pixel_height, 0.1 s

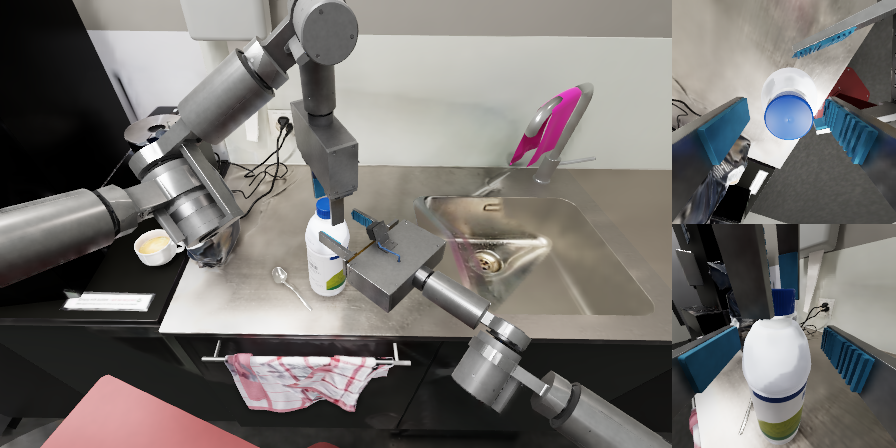R 15 410 408, -70 9 71, 72 0 70, 74. L -11 374 431, 5 100 7, 42 4 -91, 66. Base. Head 21 45. Camera 615, 1 70 71, 100 -1 0

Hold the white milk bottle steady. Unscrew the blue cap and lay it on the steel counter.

R340226204500500500500 L328204241499509502500 B500500500 E500499
